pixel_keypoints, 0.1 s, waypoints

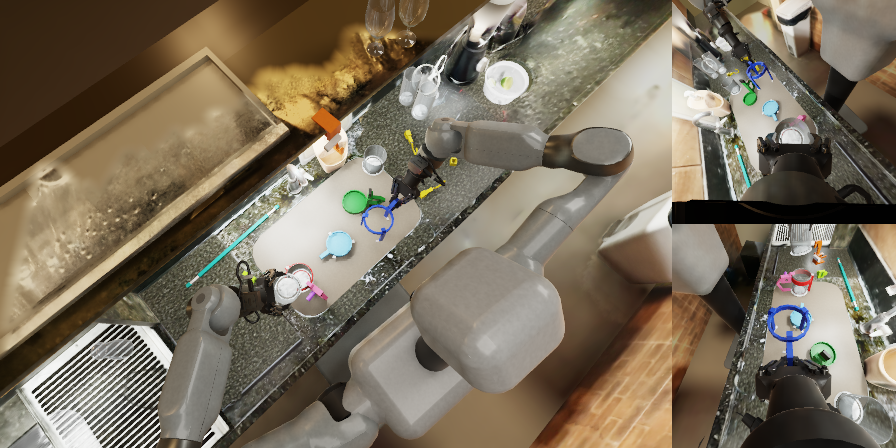R 178 -50 1225, -34 59 73, -73 -65 19, 12. L -135 180 1062, 44 -1 90, 17 98 -7, 78. Camera 1272, 0 -29 -96

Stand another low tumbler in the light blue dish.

R573439500558480501552474499 L435585512463593510459562509
